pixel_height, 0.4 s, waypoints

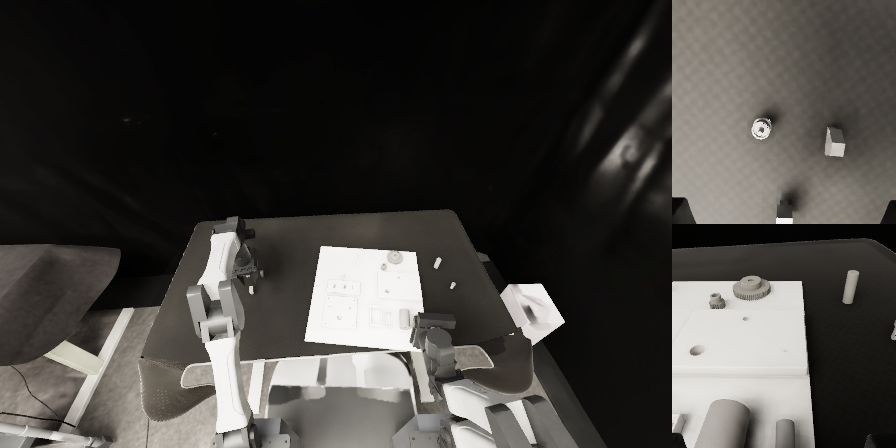R 250 840 359, 7 37 93, 100 2 -8, 33. L -318 813 507, -3 99 14, 98 0 19, 38. Camera 865, -1 72 70, 100 2 0

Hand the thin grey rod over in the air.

R420328020499499498500 L249283053500500500499
